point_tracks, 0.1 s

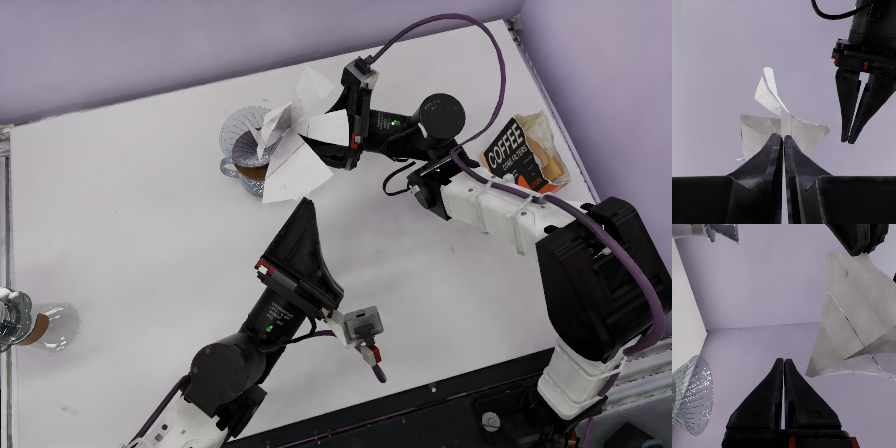R -54 -109 567, -98 -14 -11, 15 -33 -93, 0. L -30 -14 491, 55 -83 -3, 3 -2 100, 0. Camera 781, 0 -32 -95
0: (383.6, 155.8, 0.580)
1: (294.6, 145.1, 0.576)
2: (295.5, 137.3, 0.558)
10: (252.5, 298.3, 0.496)
11: (310.7, 211.5, 0.502)
12: (309.0, 211.3, 0.481)

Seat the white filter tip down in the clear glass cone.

0: (383.4, 150.7, 0.573)
1: (293.0, 140.8, 0.566)
2: (294.2, 133.2, 0.548)
10: (252.6, 298.2, 0.495)
11: (310.7, 211.4, 0.501)
12: (309.0, 211.2, 0.481)
